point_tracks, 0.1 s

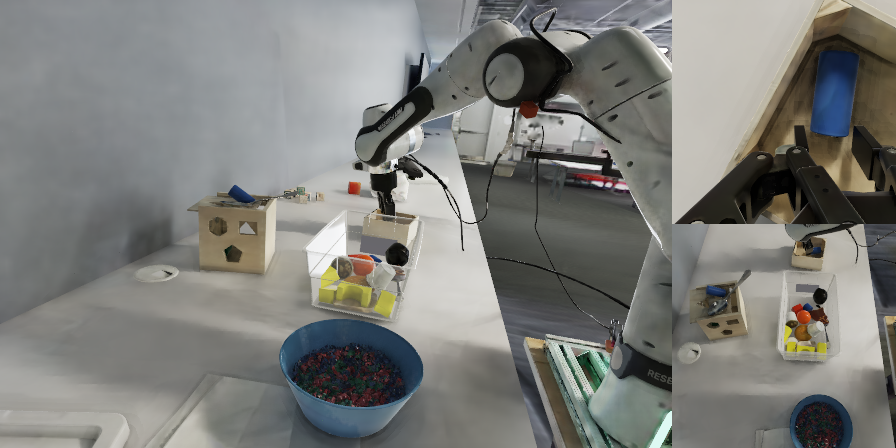R 155 0 1172, 13 91 40, 9 39 -92, 38. Camera 359, 8 -95 -29
0: (384.4, 186.2, 1.125)
1: (385.8, 220.4, 1.199)
2: (389.8, 228.0, 1.145)

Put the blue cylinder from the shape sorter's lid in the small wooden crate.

0: (381.1, 163.8, 1.093)
1: (382.8, 200.6, 1.166)
2: (386.8, 207.2, 1.113)
